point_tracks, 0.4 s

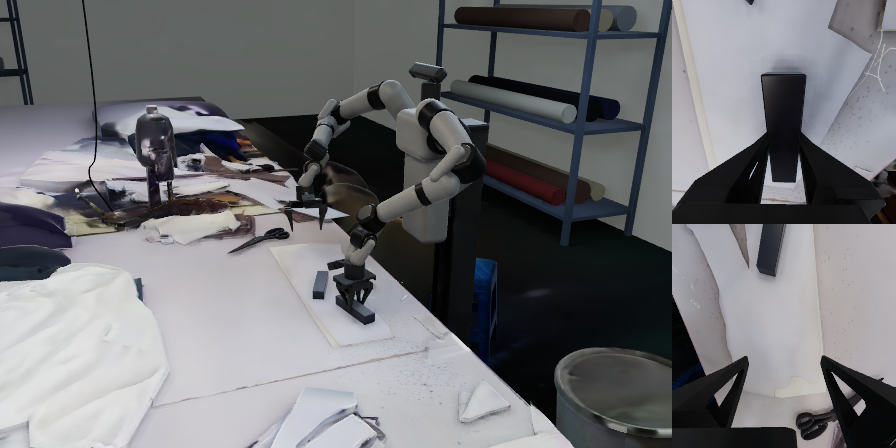R -96 10 1999, 4 100 9, -99 6 -16, 89. L 51 224 1692, 1 94 35, 84 -20 50, 35. Camera 822, 0 -94 -34
0: (304.8, 190.3, 1.988)
1: (323.1, 226.2, 2.008)
2: (289.7, 228.1, 1.990)
10: (354.6, 265.7, 1.649)
11: (362.6, 302.9, 1.705)
12: (346.2, 308.1, 1.678)

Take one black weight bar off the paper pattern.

10: (352.4, 252.8, 1.633)
11: (355.0, 292.5, 1.680)
12: (348.9, 294.3, 1.669)
